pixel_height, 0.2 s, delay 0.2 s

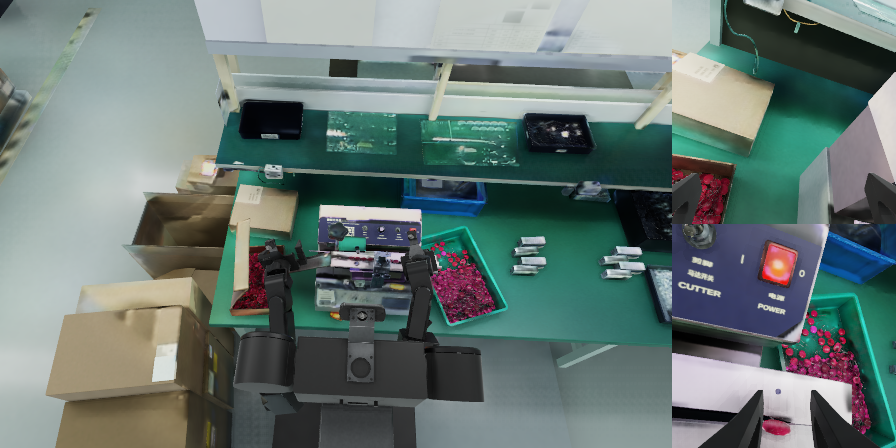R 278 1206 589, 21 74 64, 94 -32 6, 29. L -159 1221 633, 4 36 93, 95 -29 7, 99. Camera 1502, 1 86 51, 100 -1 0

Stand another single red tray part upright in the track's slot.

R417257294500498501494 L284246281500500500499
